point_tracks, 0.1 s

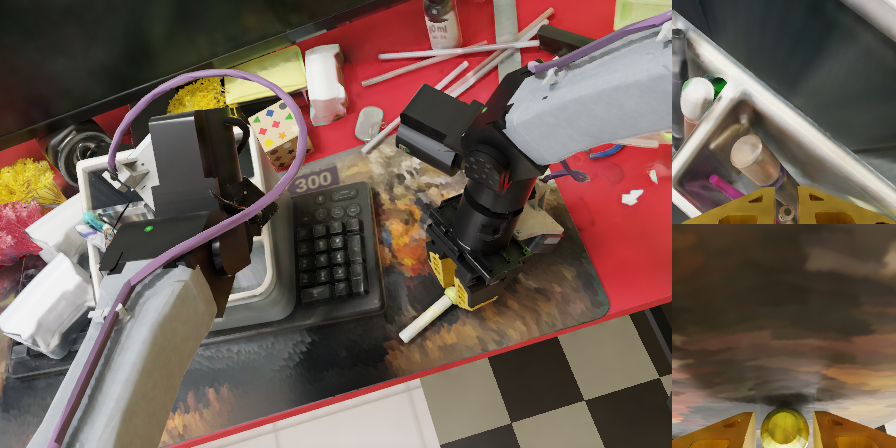R 130 66 774, -12 69 71, 53 65 -54, 19. L -122 -7 743, -17 -11 98, 66 -75 3, 4. Camera 735, -26 -47 -84
0: (490.7, 206.2, 0.688)
1: (448.3, 274.5, 0.784)
2: (470.9, 300.3, 0.763)
10: (215.7, 230.9, 0.625)
11: (223.1, 207.6, 0.743)
12: (207.0, 225.6, 0.743)

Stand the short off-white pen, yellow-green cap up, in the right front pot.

0: (490.6, 206.2, 0.688)
1: (453.4, 280.4, 0.779)
2: (465.2, 293.8, 0.768)
10: (215.7, 231.0, 0.625)
11: (221.7, 209.3, 0.743)
12: (208.4, 224.1, 0.743)
